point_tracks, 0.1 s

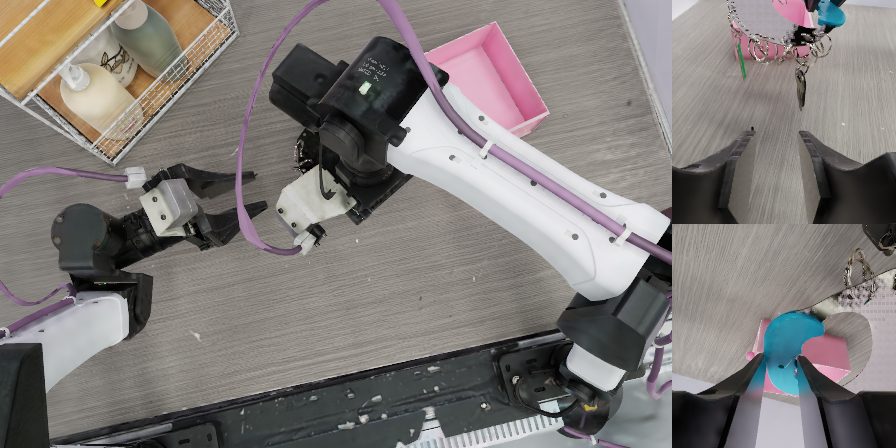R 63 -72 621, 4 20 98, -67 -72 17, 28. L -112 -42 653, 90 -43 9, 44 89 -16, 33. Camera 764, 0 -18 -98
0: (393.8, 129.3, 0.504)
1: (400.3, 180.0, 0.617)
2: (373.5, 152.9, 0.626)
10: (165.4, 231.4, 0.642)
11: (259.1, 210.2, 0.648)
12: (242.4, 174.5, 0.657)

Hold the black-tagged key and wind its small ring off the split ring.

0: (392.9, 126.9, 0.502)
1: (391.1, 169.2, 0.618)
2: (380.1, 157.9, 0.622)
10: (175.0, 227.6, 0.650)
11: (268.2, 211.8, 0.653)
12: (253.9, 175.5, 0.662)
